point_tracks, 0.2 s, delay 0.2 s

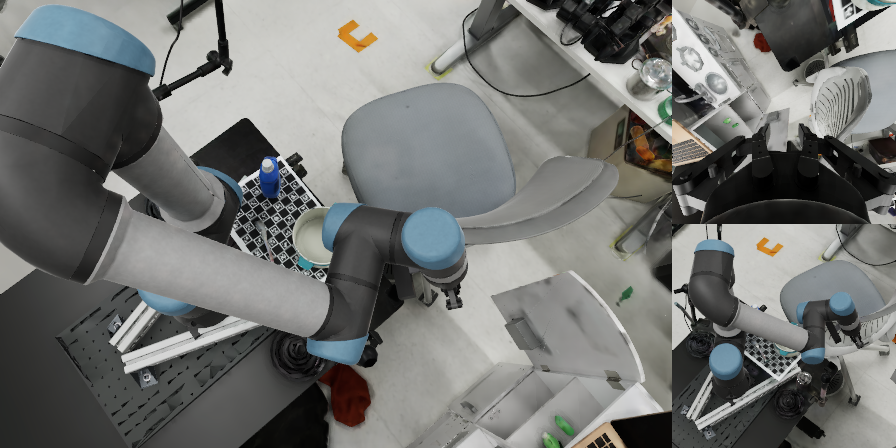R 210 100 837, 30 29 91, -15 -93 35, 45. Camera 1160, 0 -26 -97
0: (443.7, 264.4, 0.728)
1: (453.4, 295.4, 0.826)
2: (445.3, 261.6, 0.848)

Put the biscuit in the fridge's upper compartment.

0: (358.4, 227.6, 0.753)
1: (377.8, 252.8, 0.860)
2: (361.9, 224.1, 0.877)
